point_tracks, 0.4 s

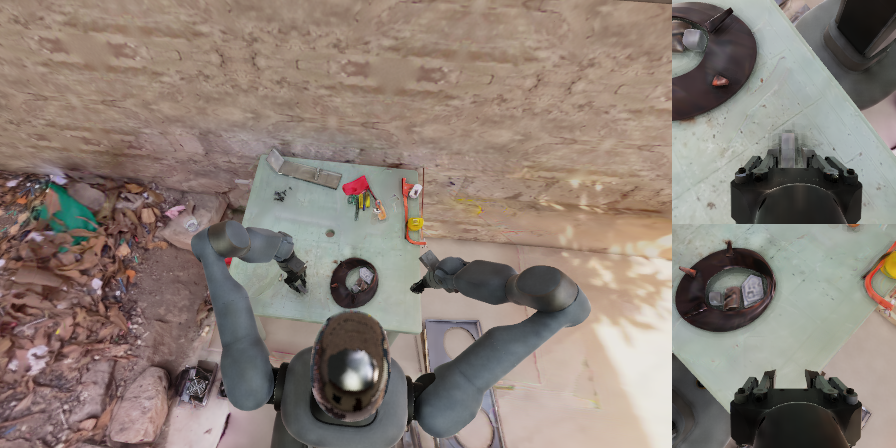R 302 239 1378, -17 31 93, 80 -51 32, 39. L -141 266 1483, 18 64 75, -66 64 -39, 31. Camera 1430, 2 -51 -86
0: (428.0, 281.4, 1.266)
1: (409.5, 291.0, 1.368)
2: (420.7, 282.2, 1.387)
10: (293.7, 273.0, 1.393)
11: (297.1, 293.2, 1.473)
12: (305.9, 284.3, 1.493)

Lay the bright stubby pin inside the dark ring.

0: (428.0, 281.4, 1.266)
1: (409.6, 290.9, 1.369)
2: (420.7, 282.2, 1.387)
10: (294.2, 272.9, 1.395)
11: (297.7, 292.9, 1.475)
12: (306.2, 284.2, 1.494)
